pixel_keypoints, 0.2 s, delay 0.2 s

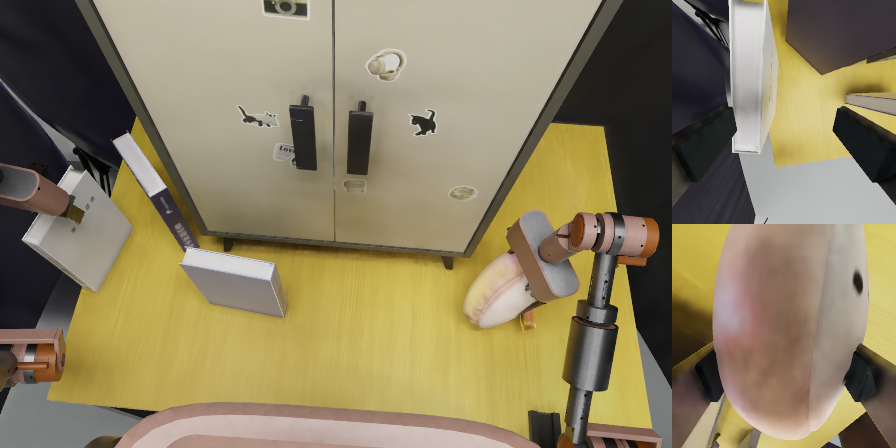R 346 88 997, 3 27 96, 34 90 -27, 62. L -485 -24 911, 7 27 96, 97 20 -13, 78. Camera 1103, 0 -44 -90

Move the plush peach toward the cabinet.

R651610476625609473640638485 L152476508226505509178482511
